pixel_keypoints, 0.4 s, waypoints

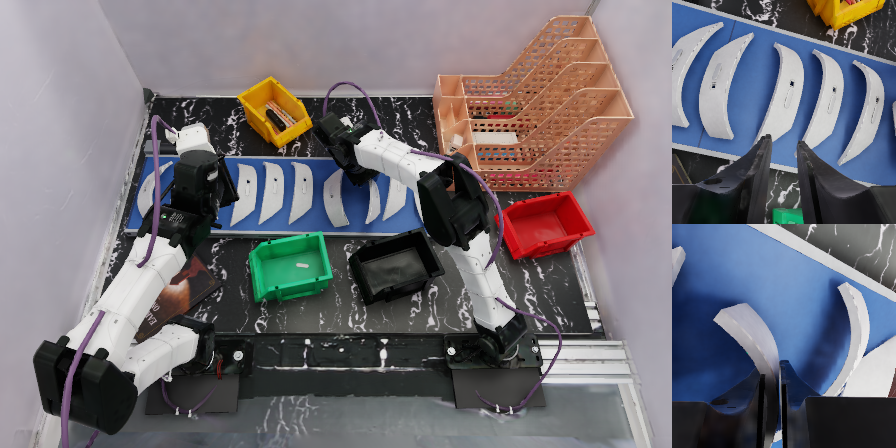R 86 -115 1080, 24 -2 97, 80 -56 -21, 4. L -231 -85 887, -10 -52 85, 97 -26 -5, 17. Camera 946, 1 -49 -87

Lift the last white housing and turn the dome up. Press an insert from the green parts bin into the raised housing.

R525423514534424509540420509 L381481499396434499382440499
